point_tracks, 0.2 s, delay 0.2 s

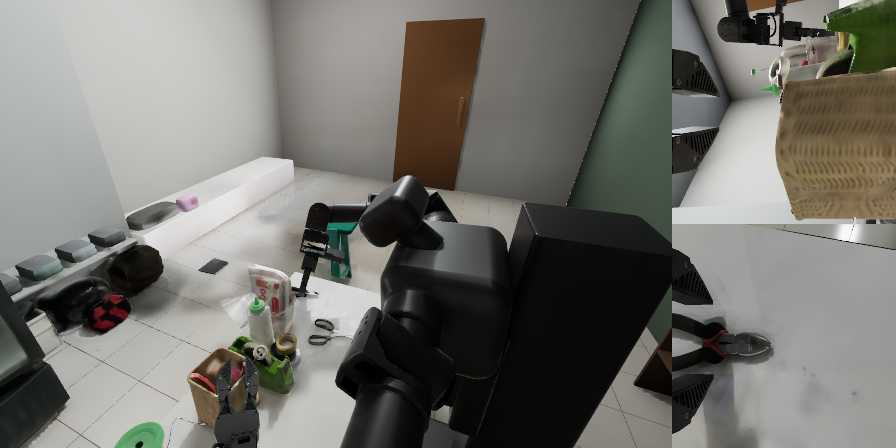R -137 268 1269, -26 85 46, -8 45 -89, 67. L -223 323 709, -25 -52 82, -96 0 -29, 29. Camera 836, 0 -89 -45
0: (308.9, 266.3, 1.214)
1: (304.3, 282.8, 1.307)
2: (300.6, 296.4, 1.230)
10: (237.8, 419.6, 0.611)
11: (227.0, 366.7, 0.702)
12: (249.6, 363.8, 0.716)

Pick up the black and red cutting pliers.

0: (308.8, 268.1, 1.215)
1: (304.3, 284.7, 1.308)
2: (300.6, 298.2, 1.232)
10: (237.8, 419.6, 0.611)
11: (226.9, 366.7, 0.702)
12: (249.7, 363.7, 0.716)
